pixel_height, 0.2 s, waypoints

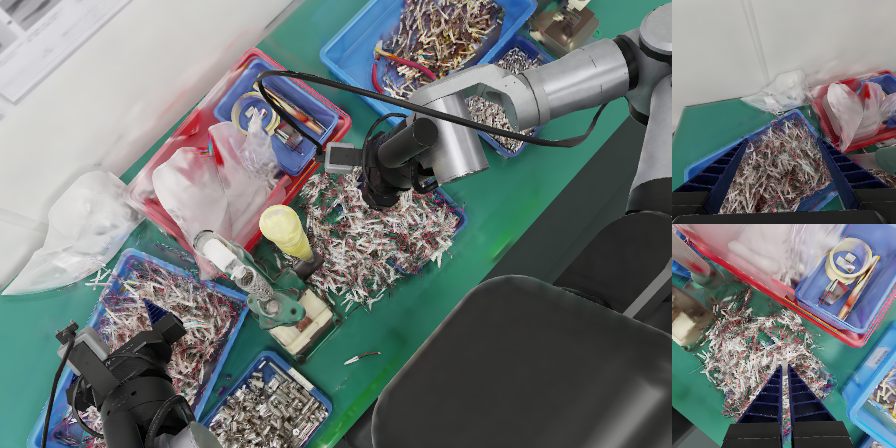R 42 903 244, -40 92 1, 7 2 100, 9. L -316 791 1, -50 61 62, 79 2 61, 103. Camera 1007, 0 98 19, 100 0 0

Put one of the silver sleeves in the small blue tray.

R347168107500516501491
